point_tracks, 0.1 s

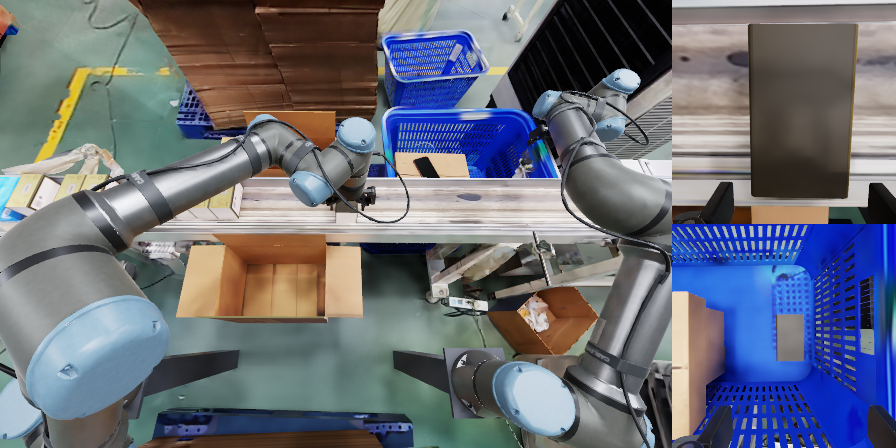R 782 -306 1040, -2 26 96, 100 0 1, 88. L 33 -48 804, -2 39 92, 100 0 1, 87. Camera 816, 1 -39 -92
0: (565.4, 125.2, 0.924)
1: (525.5, 144.3, 1.039)
2: (553.2, 144.5, 1.041)
10: (349.5, 187.1, 0.694)
11: (365.0, 208.0, 0.805)
12: (329.0, 207.9, 0.804)

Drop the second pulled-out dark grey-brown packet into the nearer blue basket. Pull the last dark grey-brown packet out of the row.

0: (565.3, 125.1, 0.924)
1: (525.5, 144.2, 1.039)
2: (553.2, 144.5, 1.041)
10: (349.6, 186.3, 0.691)
11: (365.3, 207.3, 0.802)
12: (329.0, 207.2, 0.800)
